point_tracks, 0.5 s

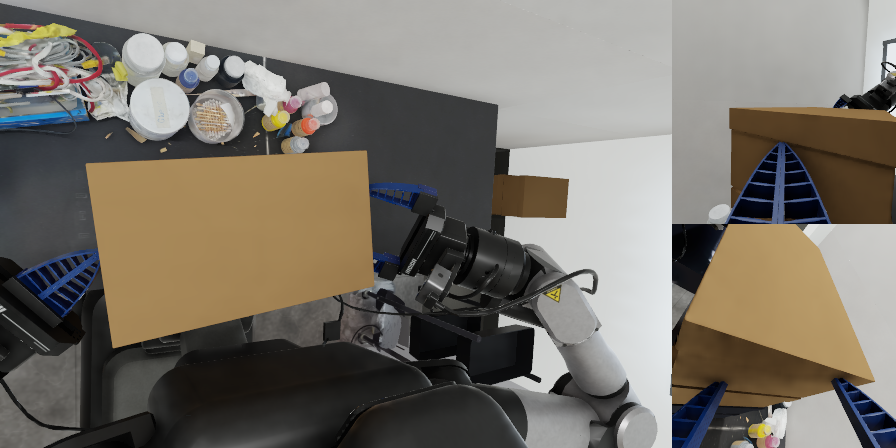R 28 -6 584, -95 -29 -7, 27 -73 -63, 102. L -250 35 424, 81 -59 -1, 56 76 33, 0. Camera 885, 49 8 -87
0: (434.4, 243.9, 0.593)
1: (343.4, 249.3, 0.623)
2: (369.0, 185.8, 0.546)
10: (1.0, 325.6, 0.425)
11: (101.1, 264.9, 0.427)
12: (86.6, 250.7, 0.420)

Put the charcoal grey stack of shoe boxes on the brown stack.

0: (429.4, 246.6, 0.596)
1: (339.1, 253.3, 0.625)
2: (363.4, 190.4, 0.548)
10: (10.8, 325.6, 0.432)
11: (112.1, 269.1, 0.435)
12: (98.5, 254.8, 0.428)
